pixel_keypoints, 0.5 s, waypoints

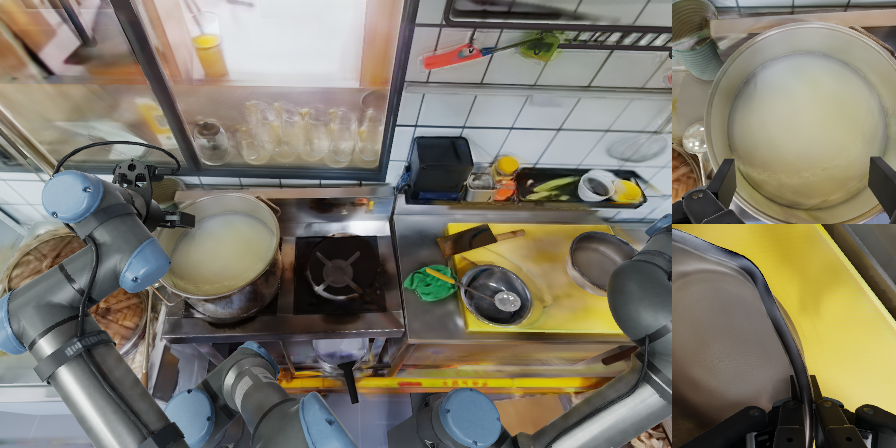R 945 180 1106, -25 38 89, 73 67 -8, 5. L -377 0 806, 0 13 99, 100 2 0, 88. Camera 1091, 1 -57 -82

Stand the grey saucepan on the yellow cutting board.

R838575514787579514804600511
